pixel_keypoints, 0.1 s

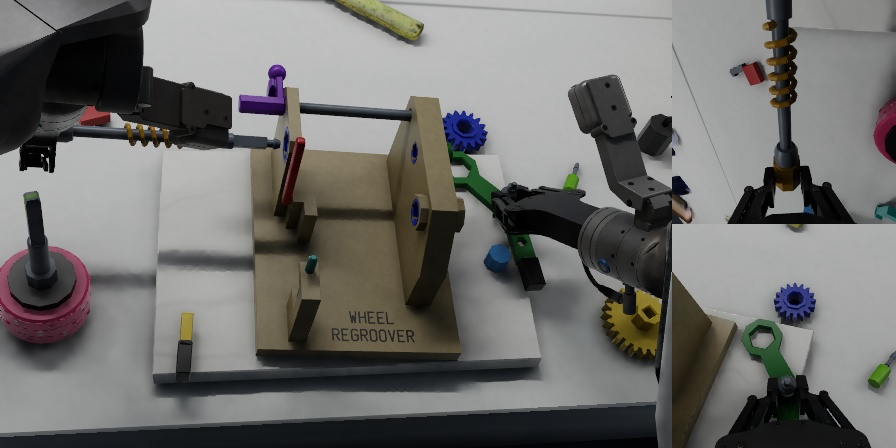R 175 -27 939, -43 -25 87, 90 -23 38, 18. L -249 -81 770, -37 6 93, -3 100 -8, 24. Camera 750, 19 -56 -81

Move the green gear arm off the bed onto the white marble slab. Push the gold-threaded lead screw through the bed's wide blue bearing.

R751506499651471496694454502 L212313500200371501201336499
